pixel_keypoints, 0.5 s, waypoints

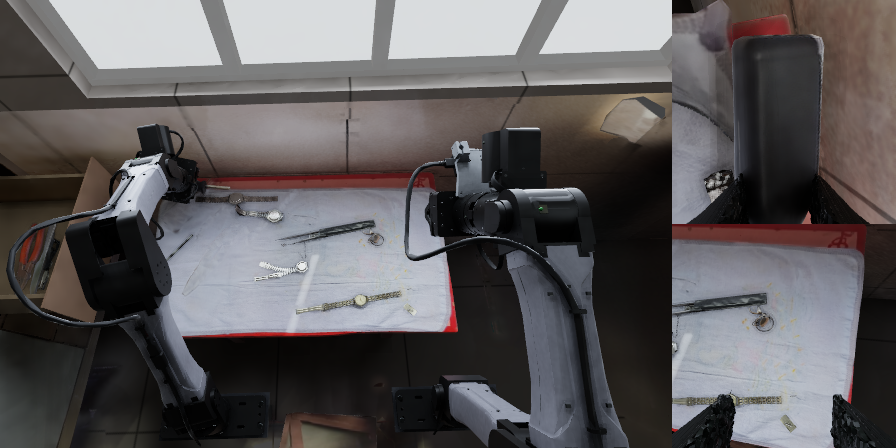R 180 -19 617, -17 -4 99, 99 -4 16, 49. L -370 -103 927, -10 -2 99, 19 -98 0, 31. Camera 821, -2 -45 -89

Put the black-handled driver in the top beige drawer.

R646485500586485499626482501 L286424321315431349305454341
